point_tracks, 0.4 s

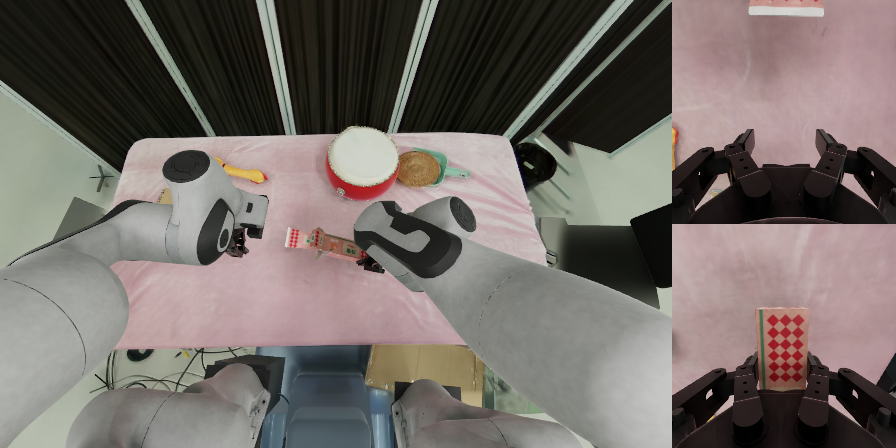R 73 77 771, -45 29 84, -10 93 -37, 44. L -230 31 739, -1 37 93, -9 93 -37, 68. Camera 857, 1 -37 -93
0: (390.2, 242.0, 0.669)
1: (363.8, 241.2, 0.782)
2: (362.3, 264.1, 0.759)
10: (231.5, 218.1, 0.627)
11: (243.3, 252.6, 0.723)
12: (250.3, 220.5, 0.755)

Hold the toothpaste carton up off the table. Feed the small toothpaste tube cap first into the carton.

0: (402.0, 244.8, 0.681)
1: (363.6, 247.3, 0.767)
2: (363.1, 256.0, 0.758)
10: (231.5, 218.1, 0.626)
11: (243.1, 252.7, 0.721)
12: (250.3, 220.5, 0.754)
